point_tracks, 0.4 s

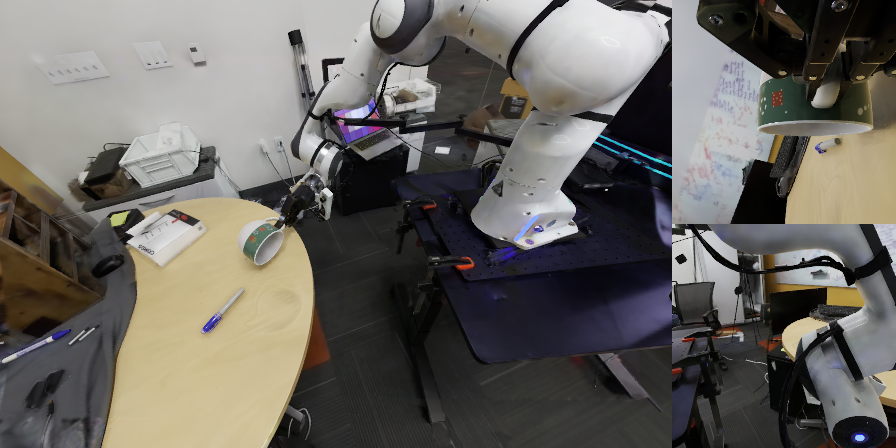R -177 9 695, -45 72 -53, -10 55 83, 16. Camera 558, -10 -71 -70
0: (299.7, 201.3, 0.759)
1: (278.5, 223.8, 0.680)
2: (279.8, 230.0, 0.711)

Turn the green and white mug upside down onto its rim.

0: (302.8, 203.2, 0.761)
1: (284.8, 229.5, 0.693)
2: (280.7, 229.0, 0.705)
